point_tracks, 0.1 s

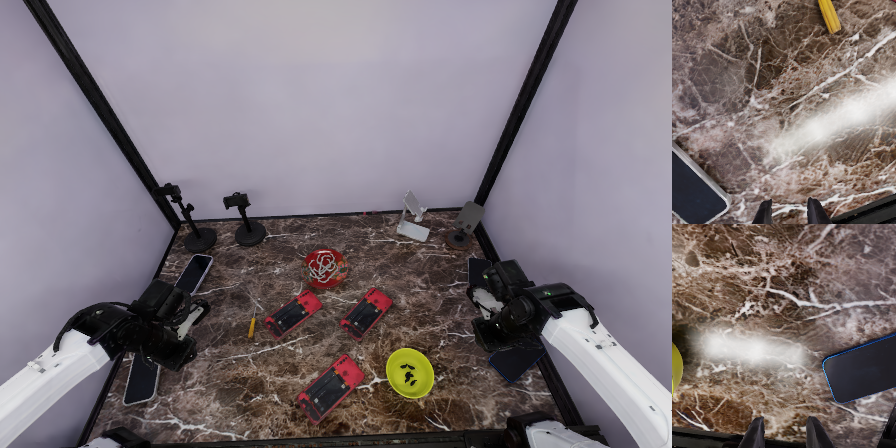R 342 266 683, 0 56 83, 98 -17 11, 25. L -343 302 685, 10 56 82, 92 27 -30, 24. Camera 826, -3 -68 -73
0: (509.6, 324.9, 0.584)
1: (475.6, 341.6, 0.681)
2: (493.5, 337.5, 0.686)
10: (156.8, 342.6, 0.586)
11: (195.0, 358.5, 0.679)
12: (180.6, 350.9, 0.692)

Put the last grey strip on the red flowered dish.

done
